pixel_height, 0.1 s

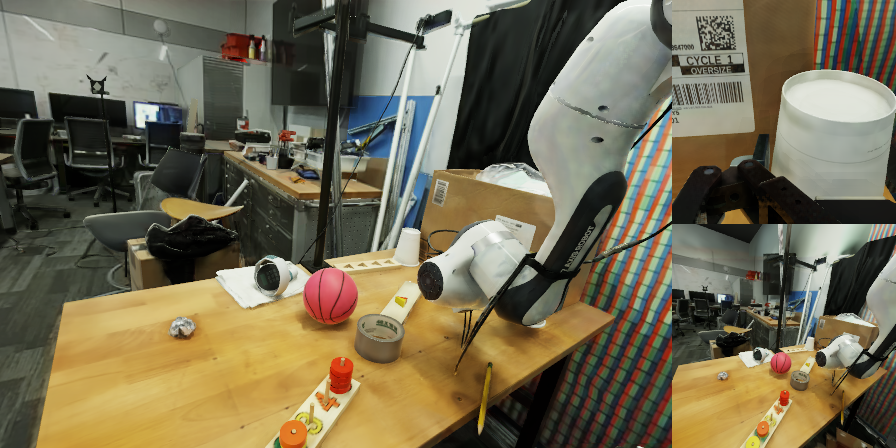R 486 325 664, 87 22 44, 45 0 -89, 74. Camera 418, 3 30 95, 99 -10 0

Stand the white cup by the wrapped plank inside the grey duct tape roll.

R532293095498500503499
